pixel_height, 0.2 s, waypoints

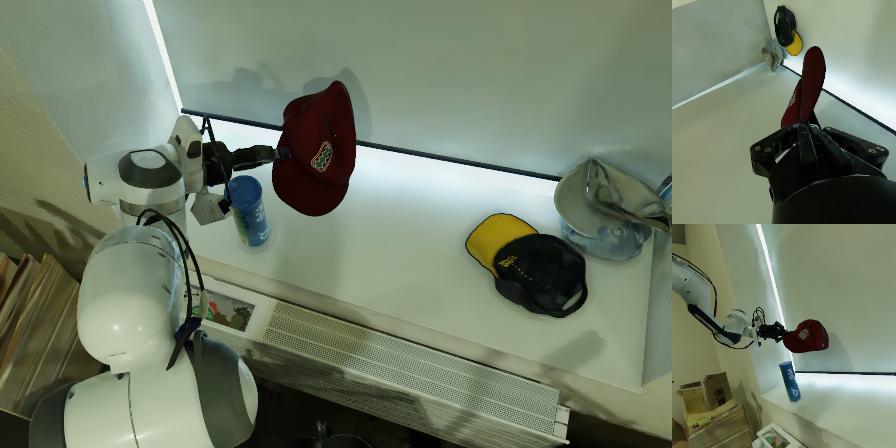R -98 914 622, 84 36 40, -50 80 33, 1. Camera 1282, 0 89 46, 100 0 0

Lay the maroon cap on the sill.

R261151371498492504499
